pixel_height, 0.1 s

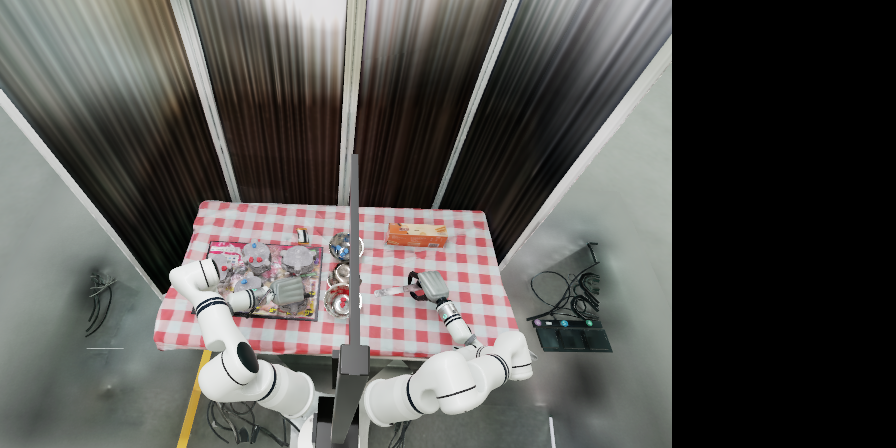R 288 1277 591, -73 67 12, -19 -37 91, 24, tips -22 99 110, -39 120 136, -35 88 77, -47 85 61, -66 89 51. L -124 1288 561, -5 99 17, 98 2 18, 92, tips 8 77 134, 22 155 142, 29 86 94, 42 85 73, 60 88 60. Camera 1352, 2 83 56, 100 -2 0

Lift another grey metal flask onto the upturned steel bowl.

R410288075500500500476t500500500i500500500 L291293082502500498475i500500500
